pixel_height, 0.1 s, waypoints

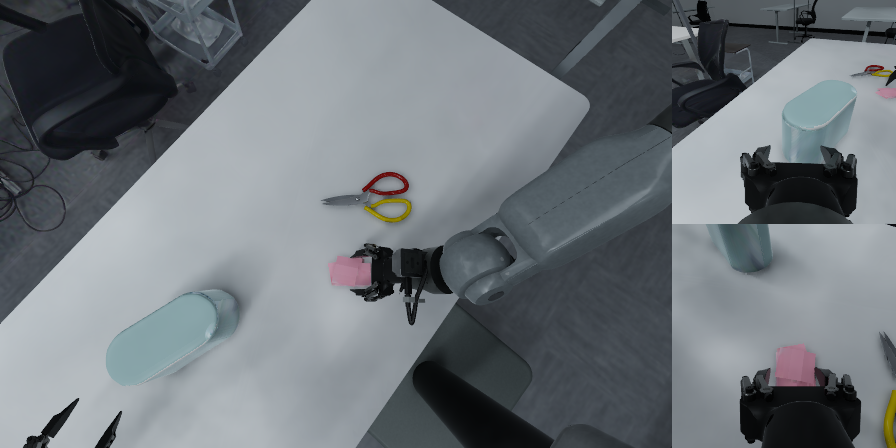R 38 729 46, -53 85 1, 2 0 100, 70. L -415 629 -194, 21 57 79, 97 0 -26, 81. Camera 755, 0 98 21, 100 0 0

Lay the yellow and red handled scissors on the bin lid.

R354272074500500500501 L097410126499500499499
